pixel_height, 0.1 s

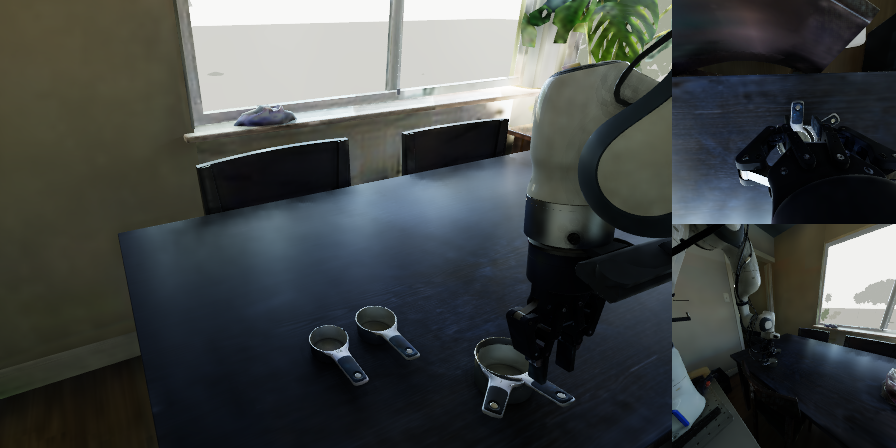R 263 400 411, 5 99 -15, -90 -2 -43, 43. Camera 486, 0 45 89, 100 0 0

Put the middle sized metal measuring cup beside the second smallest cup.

R549377067501500498501
